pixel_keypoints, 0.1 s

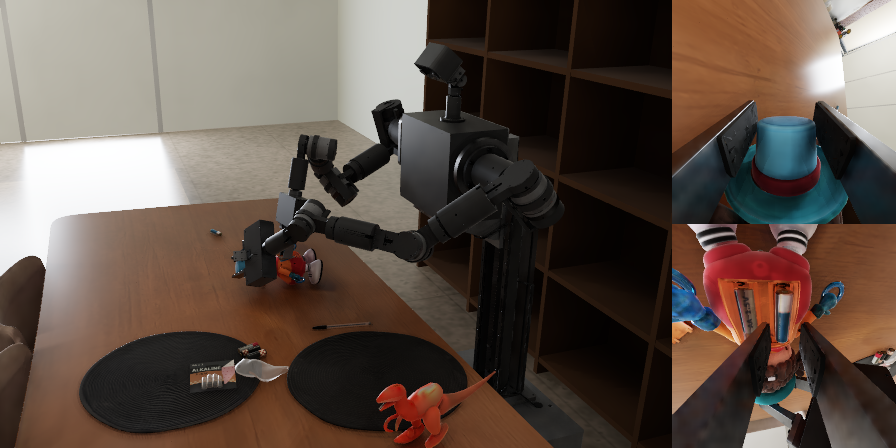R -138 79 1949, -16 98 11, 35 16 -92, 23. L -270 117 1926, -60 34 73, -9 -93 36, 45. Camera 845, 0 -94 -34

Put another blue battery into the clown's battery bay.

R457479500449540502453545498 L425544500402549499403578501
